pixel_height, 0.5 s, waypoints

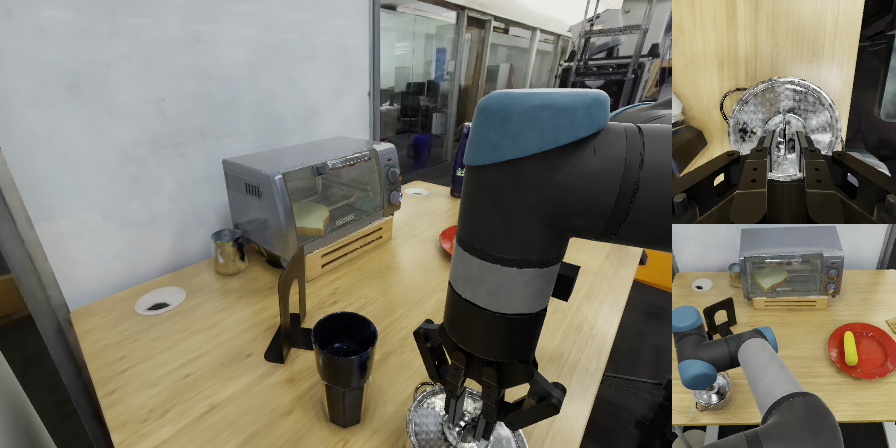R 131 312 224, 1 100 0, 73 -1 -69, 20. Camera 401, -1 41 91, 100 2 0

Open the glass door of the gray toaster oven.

R444323150502500503510
